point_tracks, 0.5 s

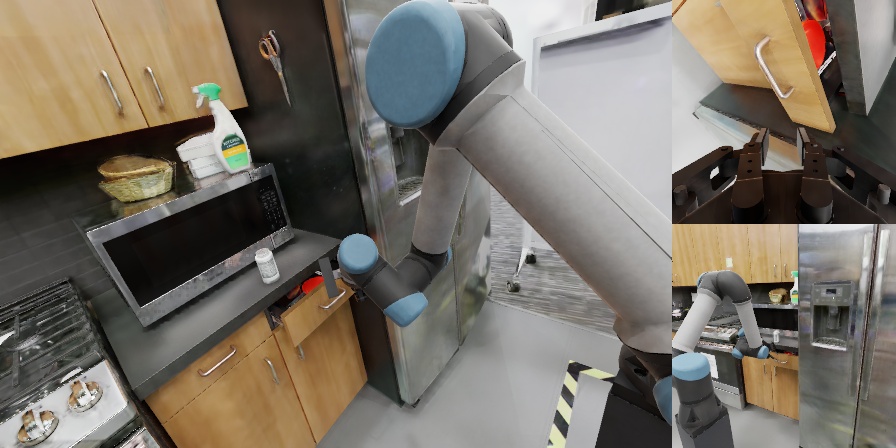R 50 160 823, 3 37 93, -28 -89 36, 30. Camera 483, -20 -89 -40
0: (355.0, 271.9, 0.712)
1: (356.6, 289.8, 0.814)
2: (351.2, 272.8, 0.832)

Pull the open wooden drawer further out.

0: (348.7, 304.7, 0.758)
1: (344.9, 307.8, 0.873)
2: (335.4, 293.9, 0.876)
